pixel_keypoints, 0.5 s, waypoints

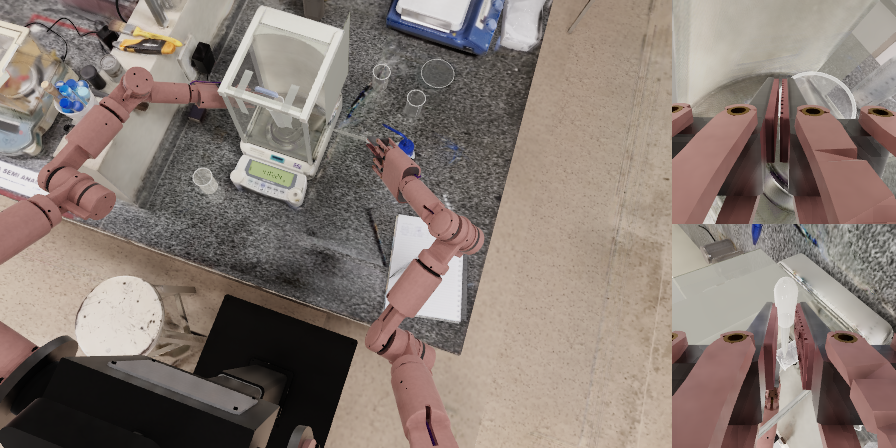R 86 -187 1058, -32 -57 75, -10 81 57, 10. L -179 -332 1185, 84 -11 53, 48 62 -63, 2. Camera 1220, 0 -27 -96

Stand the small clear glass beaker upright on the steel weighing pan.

R556419503535376506534388500 L389311504434315506433312502
